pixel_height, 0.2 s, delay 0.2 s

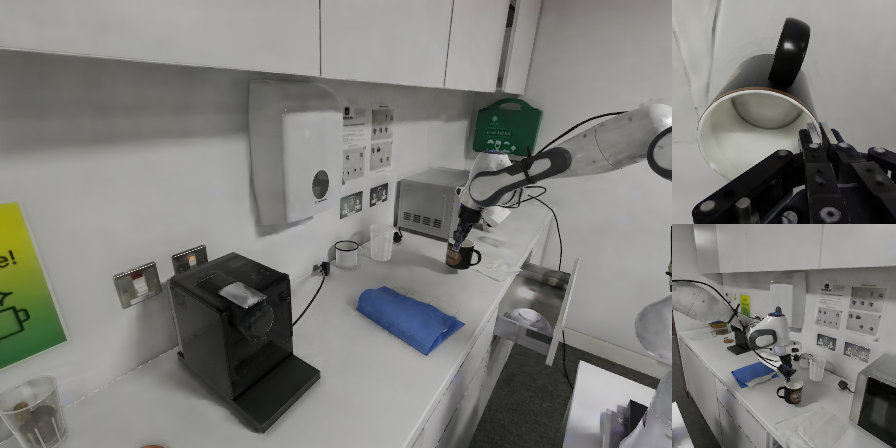R 424 472 1033, -14 98 15, -63 3 -77, 5. Camera 594, 0 35 94, 100 0 0

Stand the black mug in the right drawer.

R457248119500500500495
